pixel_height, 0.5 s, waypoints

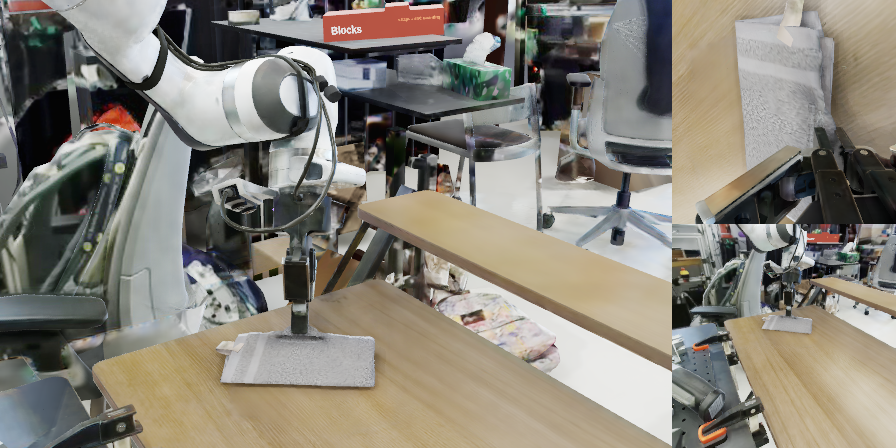R -46 446 821, -2 91 -42, 4 42 91, 9. Camera 480, 0 35 93, 100 0 0

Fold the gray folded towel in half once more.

R297325031500500501491
